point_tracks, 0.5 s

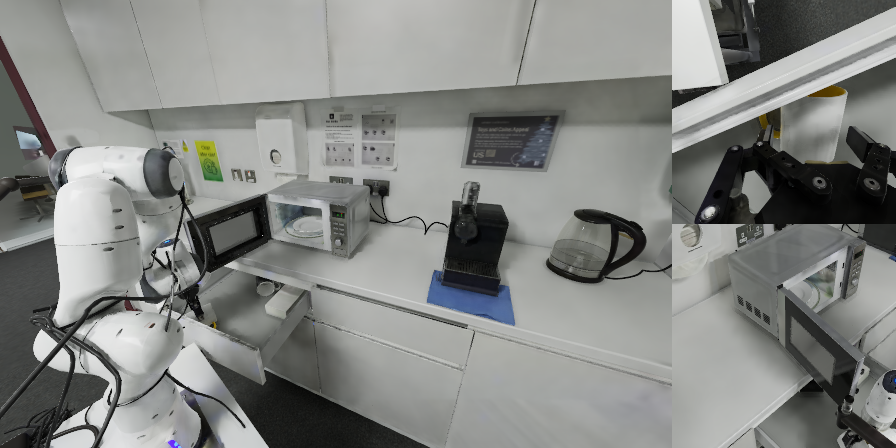R -545 354 999, 2 86 51, -66 -37 65, 87. Camera 594, -4 -91 -41
0: (188.8, 291.2, 0.938)
1: (202.7, 321.6, 0.964)
2: (194.4, 305.4, 1.034)

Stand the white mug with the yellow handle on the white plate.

0: (193.3, 298.0, 0.968)
1: (206.2, 327.7, 0.993)
2: (197.9, 311.5, 1.063)
